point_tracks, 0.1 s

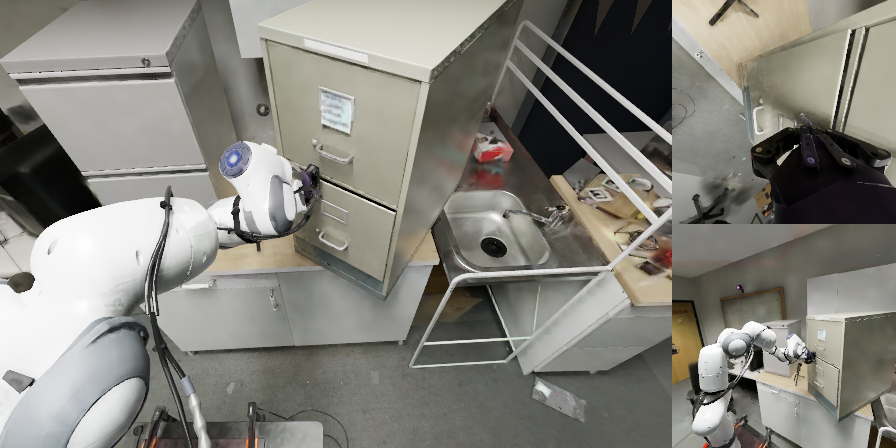R -53 -81 893, 36 9 93, 42 -90 -7, 0. Camera 1006, 0 -66 -75
0: (295.4, 184.9, 0.781)
1: (314.7, 197.2, 0.893)
2: (317.9, 190.4, 0.892)

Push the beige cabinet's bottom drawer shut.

0: (304.0, 178.2, 0.789)
1: (322.7, 190.4, 0.901)
2: (325.6, 183.6, 0.899)
